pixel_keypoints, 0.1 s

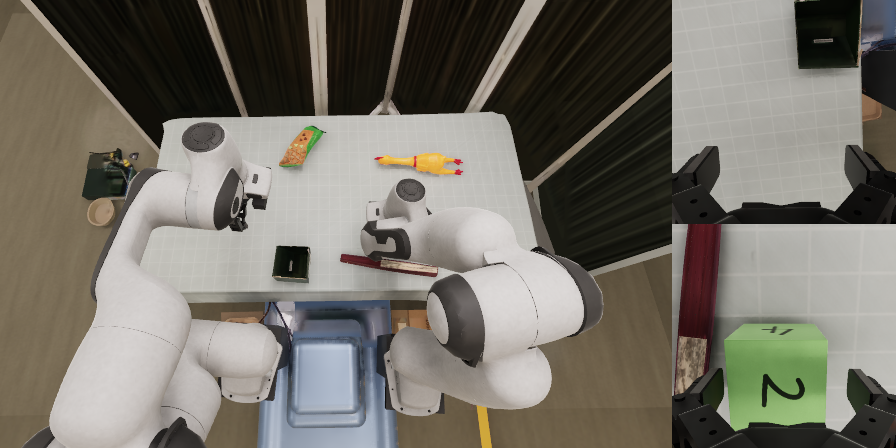R 168 30 1101, -2 34 94, 0 -94 34, 85. L -228 -37 863, -3 33 94, -10 94 -33, 85. Camera 1123, 1 -33 -94

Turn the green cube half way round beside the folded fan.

R563490451557532457554489455
